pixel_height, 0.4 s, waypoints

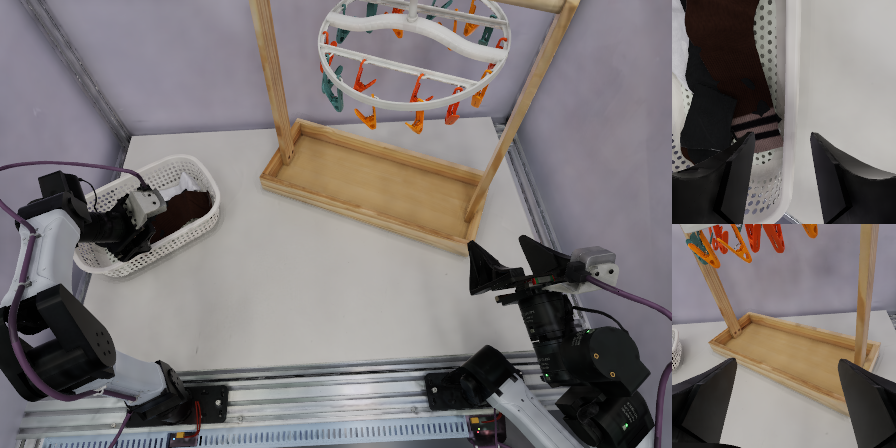R 242 538 290, -18 -18 97, 96 17 21, 86. L -437 752 430, 35 81 47, 58 21 -79, 46. Camera 888, -2 85 52, 100 2 0

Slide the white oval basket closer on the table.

L143237133501507491499
